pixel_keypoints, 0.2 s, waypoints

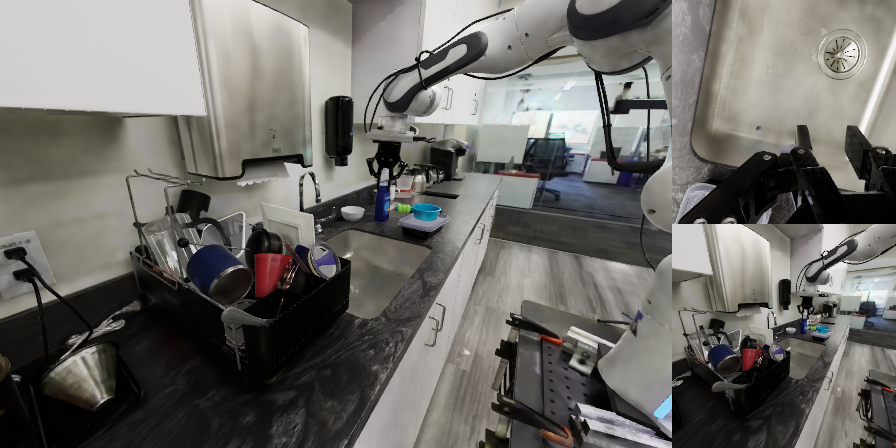R 161 -127 908, -9 95 29, -94 -17 29, 32. Camera 441, 0 -94 -34

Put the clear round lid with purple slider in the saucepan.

R529383380539446374519445386
